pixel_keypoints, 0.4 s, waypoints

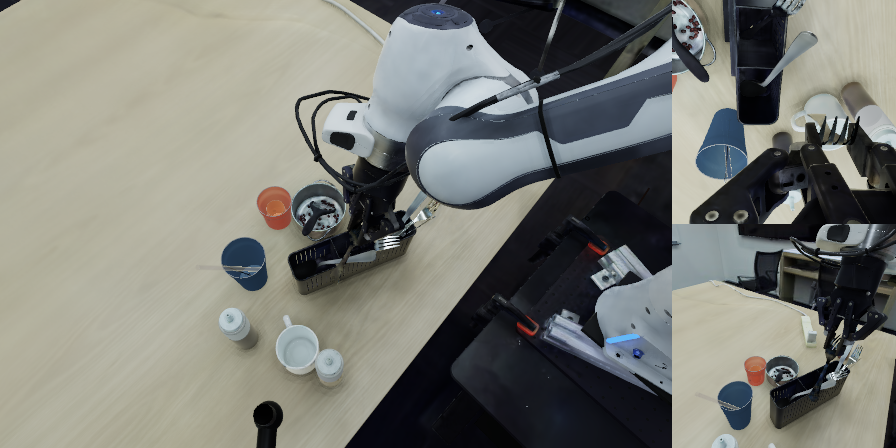R 37 12 689, -18 63 76, 47 73 -49, 27. Camera 894, -1 -44 -90

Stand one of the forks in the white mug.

R480523501475589490481604506
